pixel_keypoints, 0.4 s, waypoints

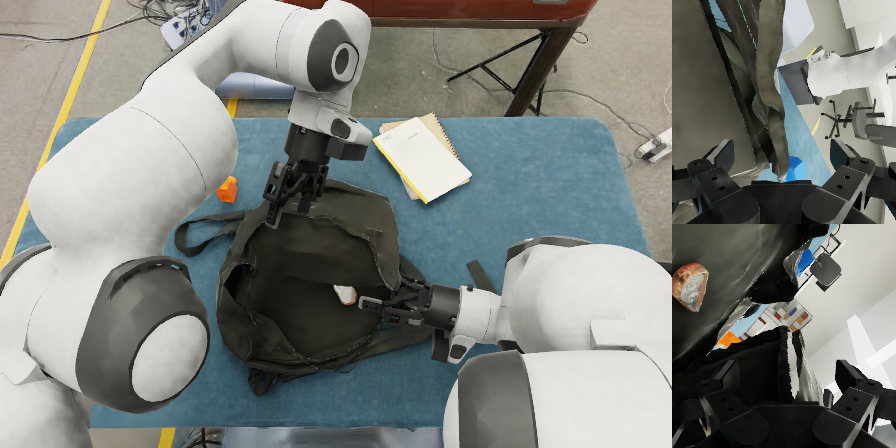R 57 118 732, -96 -20 18, -24 32 -92, 85. L -81 -7 685, -30 91 28, -43 13 -89, 85. Camera 861, -1 -39 -92

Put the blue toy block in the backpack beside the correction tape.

R598621500536579500526619500 L452375407417494472457455464
